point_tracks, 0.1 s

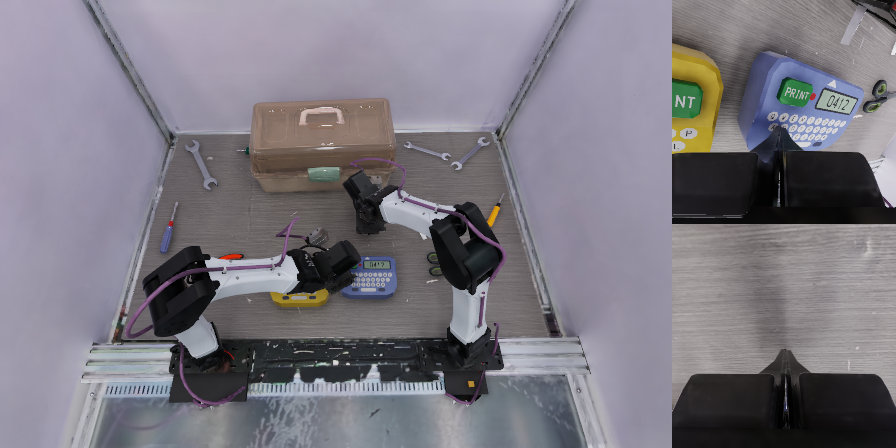R 91 18 1073, 1 9 100, 100 1 -1, 1. L 35 142 970, 30 -1 95, 81 -53 -26, 0. Camera 972, -1 -50 -87
0: (371.0, 226.9, 0.953)
1: (363.8, 230.0, 1.073)
2: (370.9, 230.1, 1.073)
10: (335.2, 286.0, 0.856)
11: (352.3, 276.3, 0.968)
12: (346.1, 280.1, 0.973)

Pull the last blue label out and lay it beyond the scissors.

0: (371.6, 226.7, 0.953)
1: (364.4, 230.0, 1.072)
2: (371.3, 230.1, 1.072)
10: (328.5, 291.7, 0.866)
11: (344.5, 283.0, 0.979)
12: (338.2, 286.5, 0.984)
